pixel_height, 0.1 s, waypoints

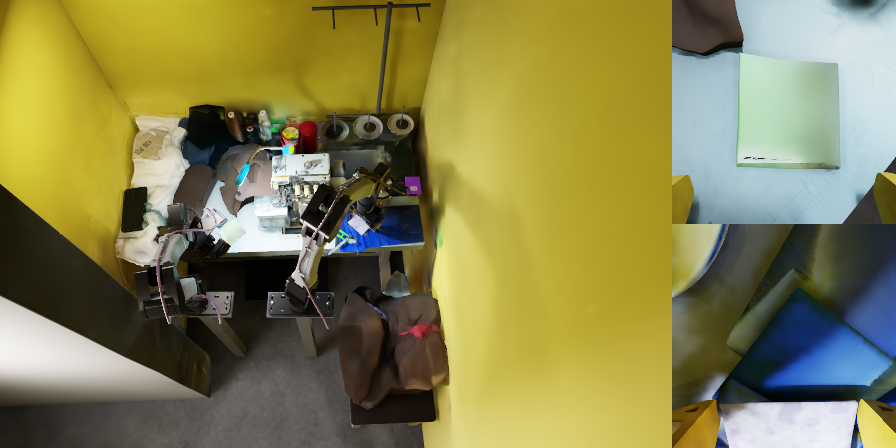R 90 1406 738, 1 100 0, 69 0 -73, 65. L -397 1386 664, 42 80 43, 72 -1 -69, 87. Camera 1421, -1 89 45, 100 1 0

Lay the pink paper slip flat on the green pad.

R364220011499501501493 L218233048504503497501
